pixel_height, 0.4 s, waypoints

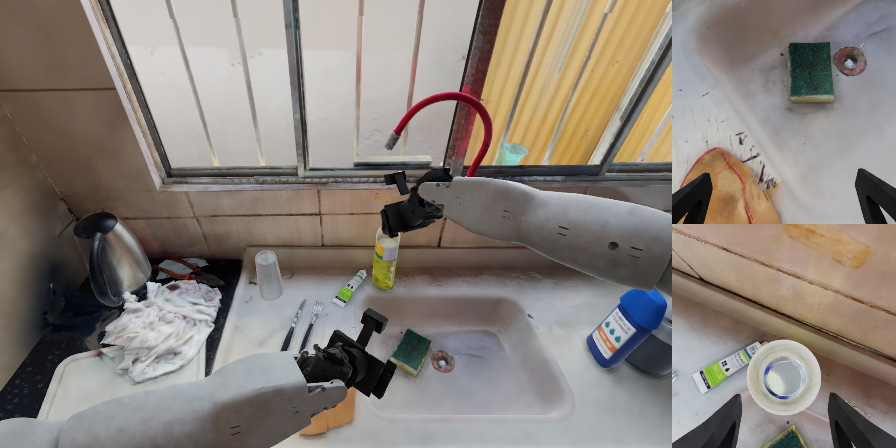R 145 519 616, -22 83 51, 92 1 38, 54. L 67 655 352, 38 75 54, 81 0 -58, 89. Base. Camera 843, 0 64 77, 100 0 0

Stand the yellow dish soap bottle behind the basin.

R405223360500501500502 L367358187500500500501 B500500500
